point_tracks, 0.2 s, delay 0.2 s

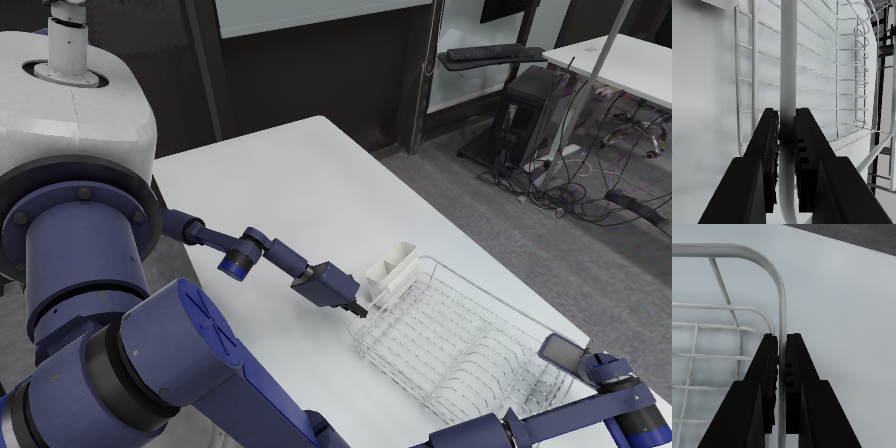R 472 282 780, 38 31 87, 76 43 -48, 4. L 54 194 882, 76 59 28, 49 -23 -84, 7. Camera 822, 0 -74 -67
0: (588.7, 369.2, 0.676)
1: (571.9, 364.9, 0.786)
2: (584.6, 372.3, 0.775)
10: (318.4, 282.1, 0.849)
11: (363.7, 311.8, 0.871)
12: (357.2, 312.3, 0.894)

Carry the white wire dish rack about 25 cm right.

0: (588.6, 370.2, 0.678)
1: (572.3, 366.5, 0.787)
2: (583.0, 372.8, 0.778)
10: (318.5, 283.0, 0.851)
11: (362.9, 312.8, 0.875)
12: (358.0, 313.2, 0.892)
